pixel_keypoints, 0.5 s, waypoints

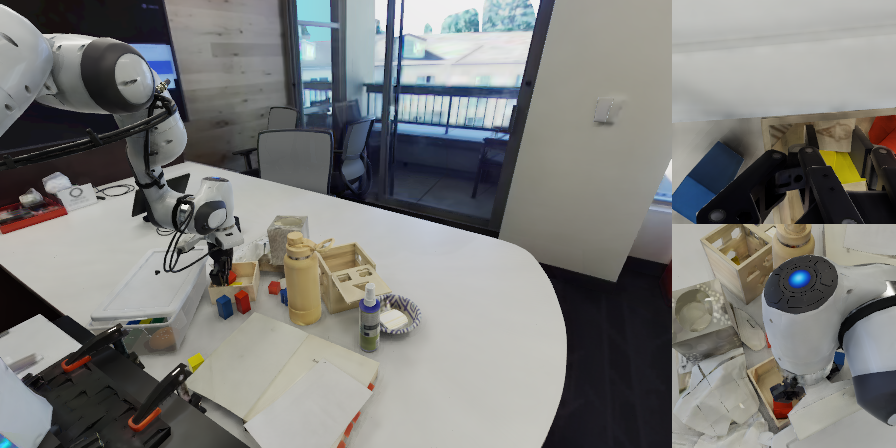R -350 192 1023, -9 91 40, 3 -40 92, 29. Camera 658, -2 -89 -45

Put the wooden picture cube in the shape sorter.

R388511465388567479391562453
